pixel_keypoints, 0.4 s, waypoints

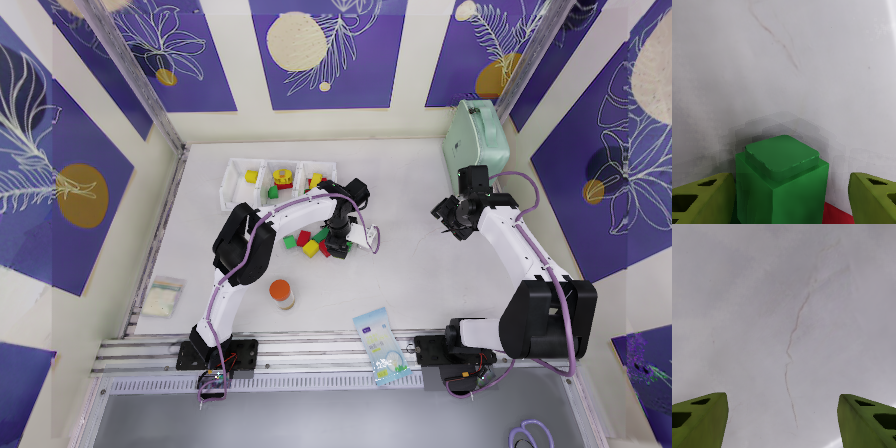R 308 -7 845, 1 11 99, 71 70 -8, 50. L 27 65 911, 16 54 82, -33 82 -47, 52. Camera 853, -1 -51 -86

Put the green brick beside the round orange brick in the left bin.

R627488500599482501619512499 L503502514506545516511523507
